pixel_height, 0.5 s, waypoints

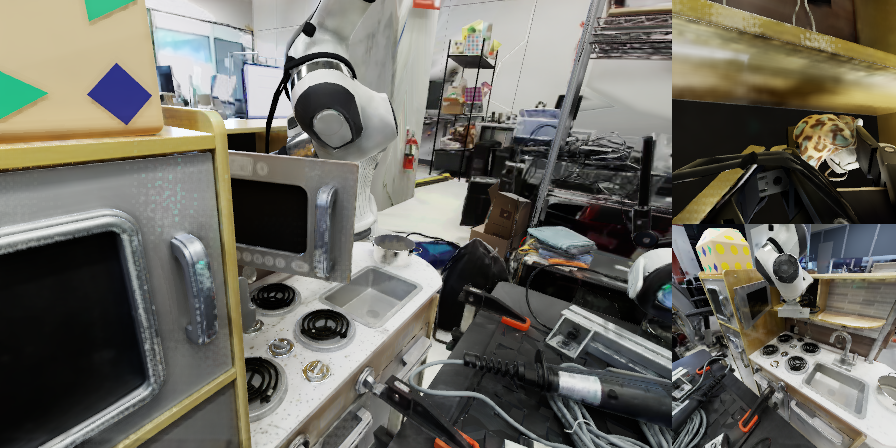R -204 189 598, -85 50 17, -20 0 -98, 42. Camera 473, 2 36 93, 100 -4 0

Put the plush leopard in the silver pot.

R323199291494508479460
